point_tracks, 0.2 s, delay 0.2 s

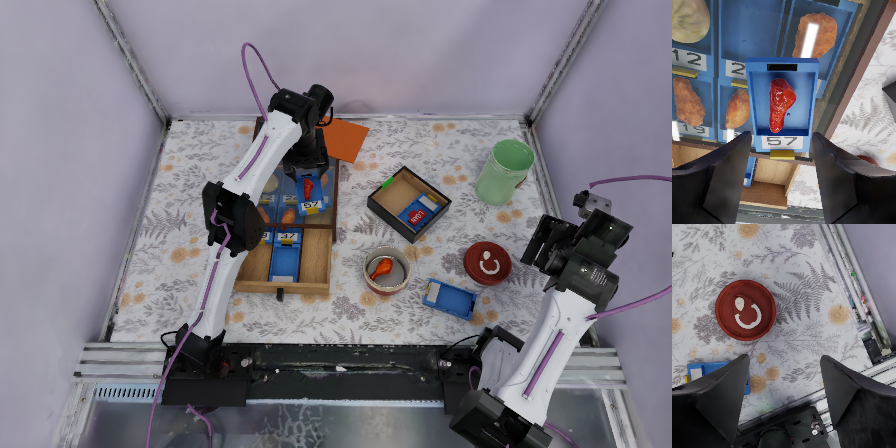R 428 67 814, 32 -20 93, 90 37 -23, 64. L -72 -124 1007, -4 25 97, 99 -15 8, 54. Camera 966, -2 -49 -87
0: (560.3, 276.2, 0.703)
1: (527.7, 249.2, 0.824)
2: (570.2, 265.4, 0.805)
10: (305.0, 153.9, 0.891)
11: (321.5, 172.1, 1.010)
12: (292.0, 176.4, 1.004)

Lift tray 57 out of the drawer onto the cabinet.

0: (560.2, 276.1, 0.703)
1: (527.5, 249.0, 0.824)
2: (570.2, 265.3, 0.805)
10: (304.3, 162.3, 0.917)
11: (319.5, 180.8, 1.033)
12: (295.9, 181.4, 1.032)
